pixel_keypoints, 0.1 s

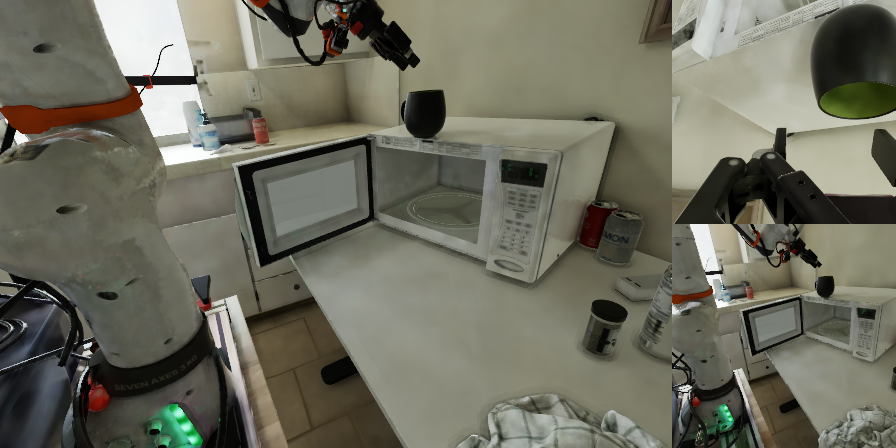R 171 -370 734, 76 55 33, -15 -35 92, 66. Camera 468, -9 -91 -42

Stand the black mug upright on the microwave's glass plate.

R542243538589282547580287508
